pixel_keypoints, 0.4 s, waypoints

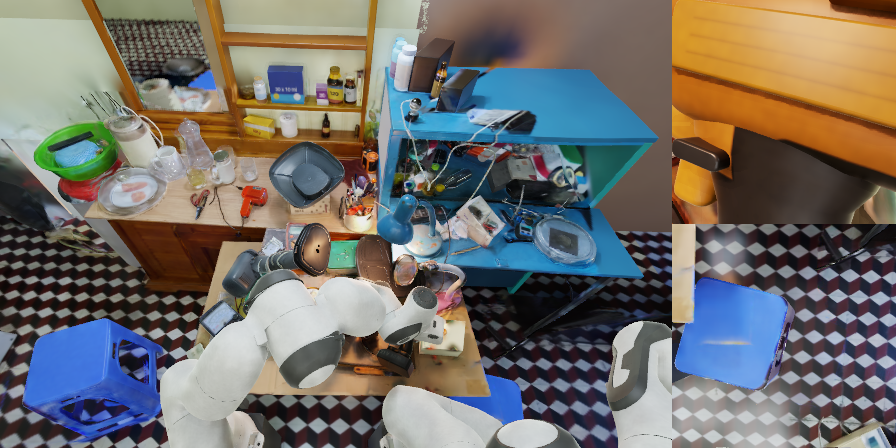R 678 383 738, -2 64 77, 100 -2 4, 23. L 234 374 1088, 0 64 77, 97 19 -15, 43. Camera 1149, 2 -63 -78

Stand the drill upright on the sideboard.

R844733500790755500811754500 L588658418584684426578681421
